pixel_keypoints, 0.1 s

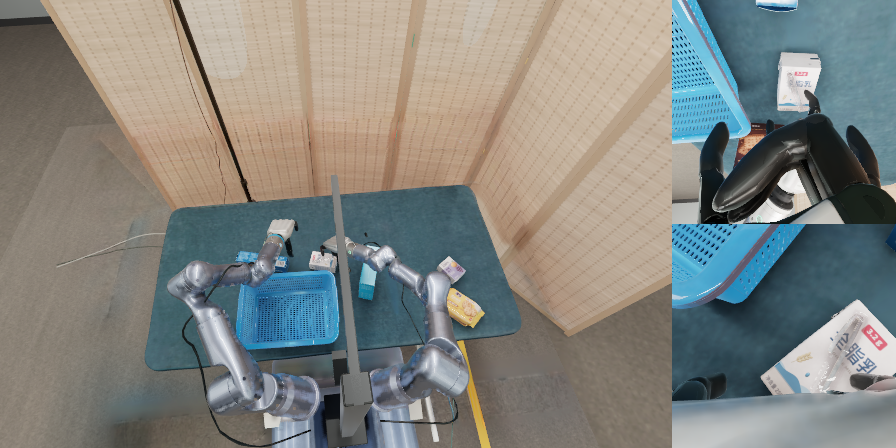R -14 152 1371, -31 82 48, -65 -55 52, 91, tips -25 76 134, -33 152 135, -35 78 86, -46 79 69, -62 78 62. L -156 69 1262, 50 52 69, 9 -82 56, 99, tips 27 72 135, 37 157 132, 37 79 83, 48 81 66, 63 81 57. Camera 1277, -1 -56 -83

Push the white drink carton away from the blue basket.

R507519494508570491488541497t500500500i500500500 L437503500460506502455551498t500500500
